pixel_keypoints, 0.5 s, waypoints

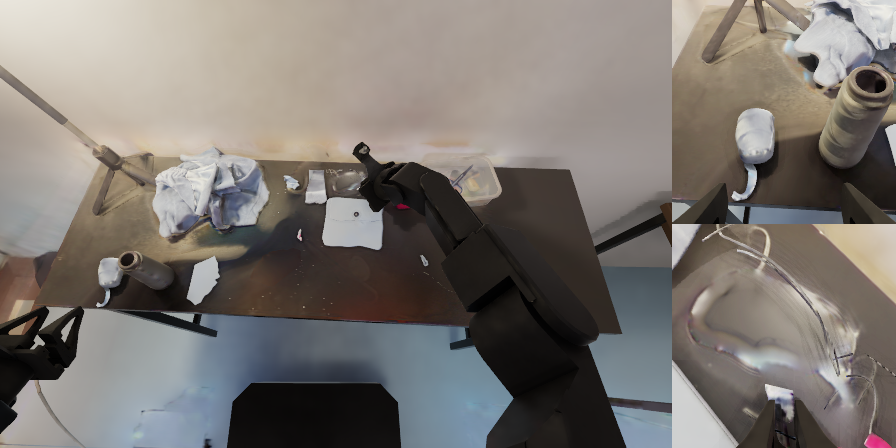R 70 -83 751, -39 -3 92, 71 -64 28, 9. L -445 145 503, 1 -57 82, 100 -1 -1, 55. Camera 659, -2 -43 -90

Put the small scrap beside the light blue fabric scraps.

R557440498523455496535438502 L158746500249634500200635500
